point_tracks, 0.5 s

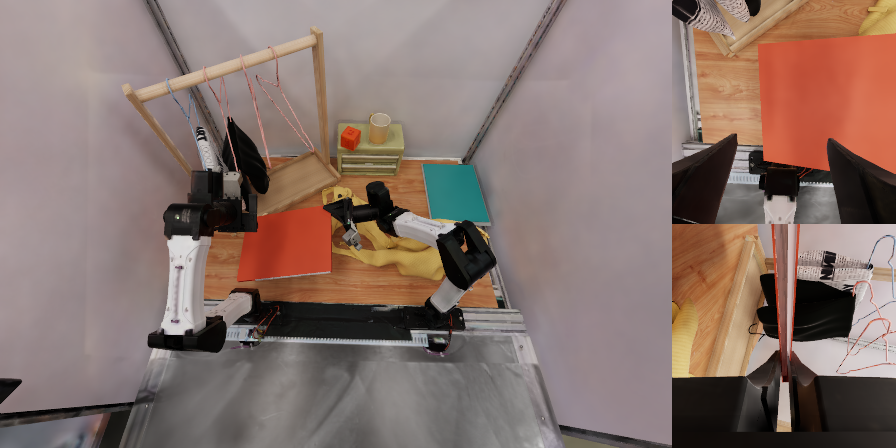R -29 -47 891, -97 15 19, -24 -47 -85, 8. L -277 -2 765, 2 -10 99, 100 2 -2, 87. Camera 954, -1 -51 -86
0: (362.8, 204.1, 0.868)
1: (328.5, 212.0, 0.903)
2: (326.4, 207.7, 0.880)
10: (221.5, 228.3, 0.646)
11: (258.5, 223.9, 0.764)
12: (221.7, 223.1, 0.766)

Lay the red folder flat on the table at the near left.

0: (339.8, 210.7, 0.898)
1: (307.1, 218.9, 0.926)
2: (305.2, 215.9, 0.909)
10: (221.4, 228.4, 0.646)
11: (258.6, 223.9, 0.764)
12: (221.5, 223.2, 0.766)
